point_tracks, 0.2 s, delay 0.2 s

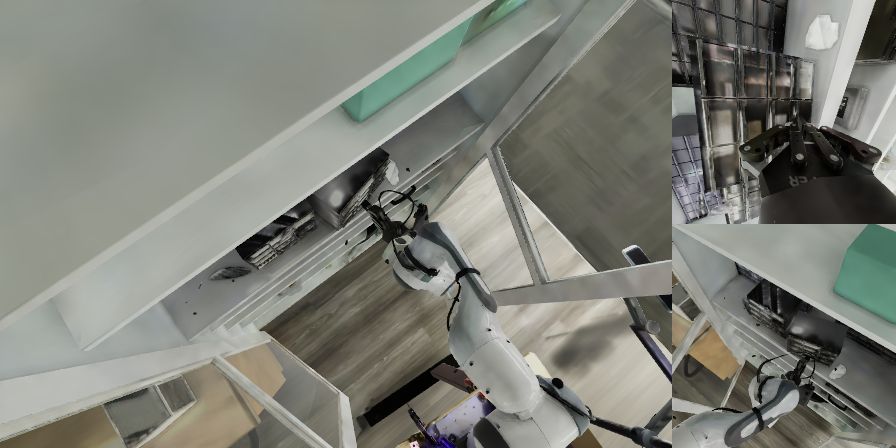R 93 -56 1125, -58 -64 50, 25 45 86, 8. Camera 1124, 0 -24 -97
0: (392.3, 231.3, 1.064)
1: (365.7, 203.5, 1.113)
2: (367.3, 207.9, 1.137)

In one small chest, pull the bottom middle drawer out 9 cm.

0: (409.6, 245.1, 1.056)
1: (382.1, 217.3, 1.108)
2: (383.2, 220.3, 1.125)
